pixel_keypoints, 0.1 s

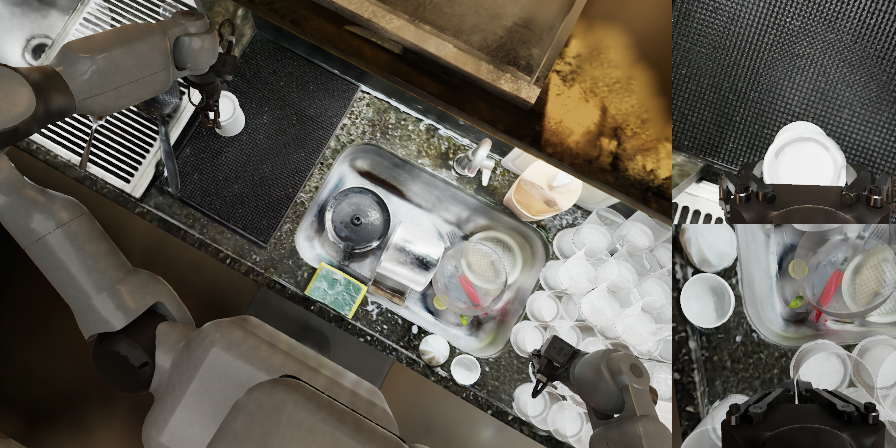R 425 287 1014, 0 16 99, 56 -82 14, 5. L -263 -265 1084, 0 16 99, -16 97 -16, 88. Camera 1103, 0 -16 -99

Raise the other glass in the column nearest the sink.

R719707500691701500695691500 L375296500384365500393297501
